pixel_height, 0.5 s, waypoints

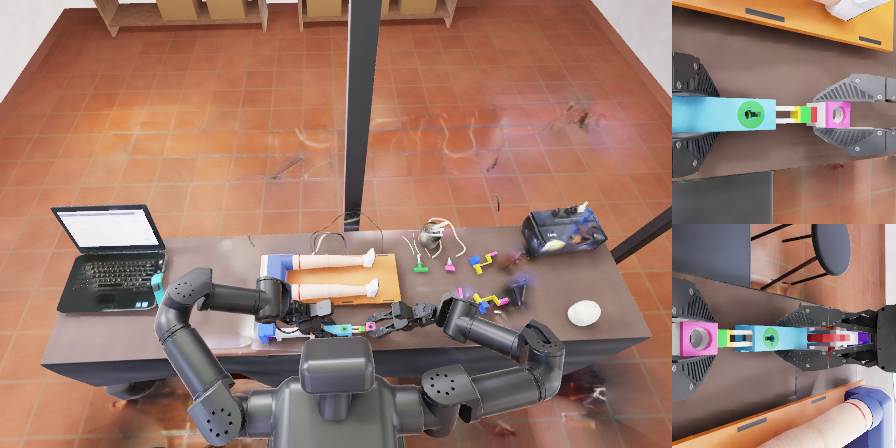R 118 1302 383, -75 66 -5, -6 1 100, 28. L -15 1316 376, 50 86 2, 5 -1 -100, 30. Camera 1339, 0 84 54, 100 0 0

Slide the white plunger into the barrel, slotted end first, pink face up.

R368328037500500500489 L332331023500500501489
